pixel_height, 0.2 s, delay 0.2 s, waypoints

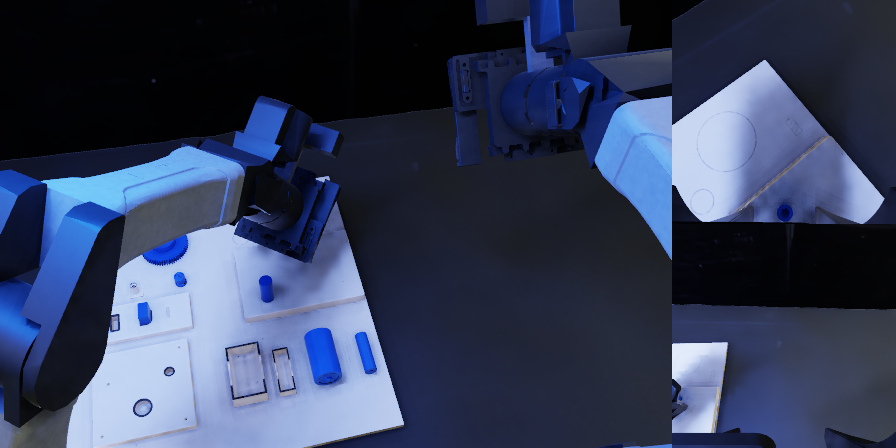R 167 497 496, -15 68 72, 98 0 20, 74. L -60 689 506, 24 84 48, 90 0 -43, 52. Camera 725, 0 78 62, 100 0 0

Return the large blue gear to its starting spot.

R496149227500500500500 L279225084500500500499
